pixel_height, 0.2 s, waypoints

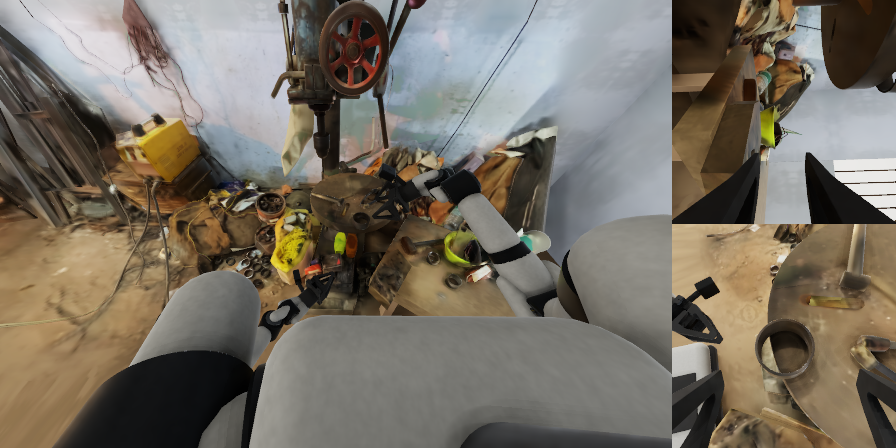R 133 399 464, -72 68 17, 22 0 97, 89. L -18 632 341, 70 0 71, 2 -100 -2, 30. Base. Camera 756, 0 72 69, 100 0 0

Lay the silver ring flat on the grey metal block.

R377207357500499500501 L321269147503499505499
